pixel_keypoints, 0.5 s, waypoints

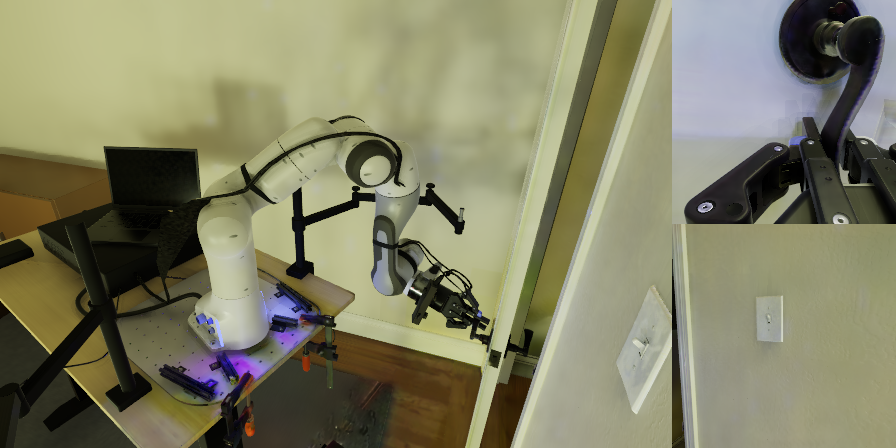R 412 277 1112, 82 45 -36, -30 86 42, 13. Camera 734, 0 -89 -46

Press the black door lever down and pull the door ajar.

R605610490646639499642645496
